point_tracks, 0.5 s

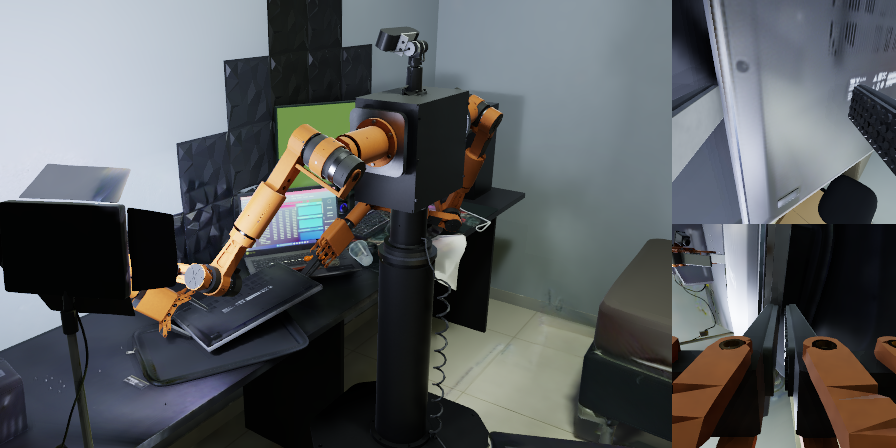R -87 145 1892, -62 70 -35, 41 67 62, 4. L -375 267 1726, 62 48 63, 53 -84 12, 73. Camera 897, 0 -94 -34
0: (331.7, 243.9, 1.935)
1: (305.0, 270.0, 1.885)
2: (308.6, 275.1, 1.900)
10: (163.3, 304.6, 1.651)
11: (207.4, 307.5, 1.731)
12: (188.6, 336.8, 1.720)

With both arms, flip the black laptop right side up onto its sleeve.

0: (334.5, 236.3, 1.957)
1: (307.1, 259.1, 1.898)
2: (311.4, 266.7, 1.919)
10: (172.0, 302.5, 1.666)
11: (215.5, 301.8, 1.747)
12: (199.0, 331.7, 1.740)
